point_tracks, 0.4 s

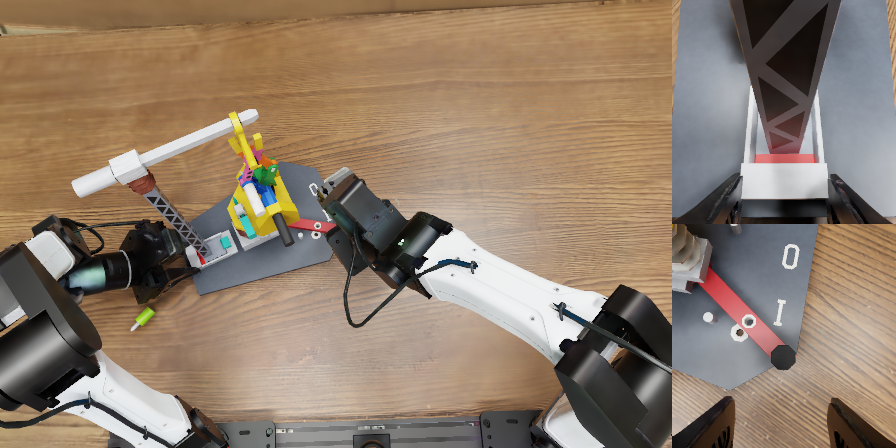R 23 10 856, -25 -10 96, 82 -56 16, 46. L -244 58 917, 72 -11 68, 42 85 -31, 42. Camera 900, -4 -33 -94
0: (376.3, 240.6, 0.740)
1: (333.3, 242.8, 0.851)
2: (368.7, 218.5, 0.861)
10: (113.5, 272.0, 0.835)
11: (193.1, 276.2, 0.907)
12: (180.1, 242.8, 0.926)

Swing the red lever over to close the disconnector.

0: (374.0, 238.3, 0.746)
1: (331.3, 241.0, 0.856)
2: (366.7, 216.8, 0.867)
10: (114.8, 271.4, 0.835)
11: (189.8, 263.9, 0.914)
12: (185.6, 253.2, 0.920)
